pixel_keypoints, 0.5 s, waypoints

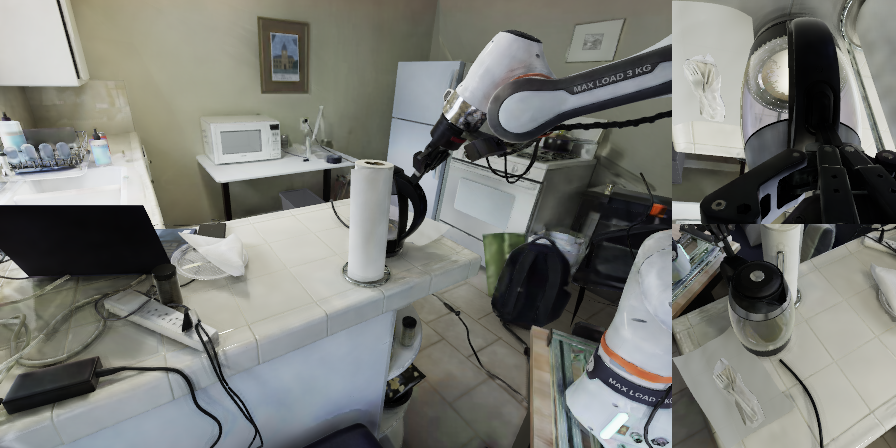R 195 -112 798, -38 64 67, -73 25 -64, 0. Camera 468, 3 -91 -42

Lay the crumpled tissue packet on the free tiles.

R625341445594404451592406456
